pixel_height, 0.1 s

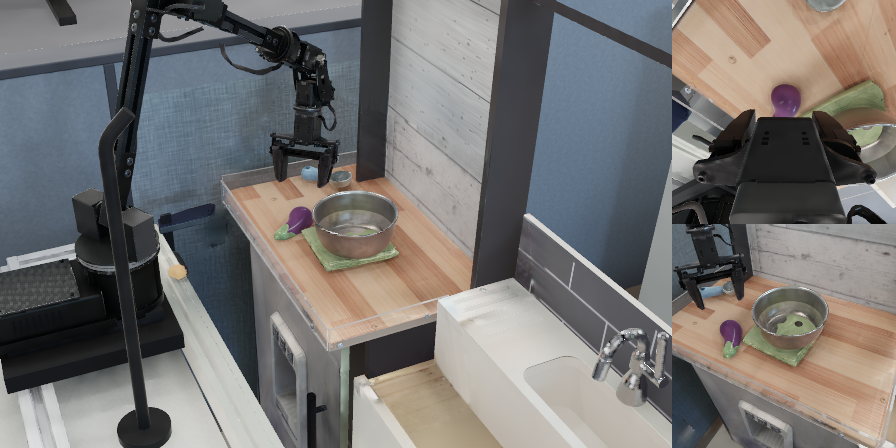R -45 590 1076, -7 97 -25, 97 1 -25, 51. Camera 658, 0 53 85, 100 -1 0

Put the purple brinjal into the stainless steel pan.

R303179061497497500501
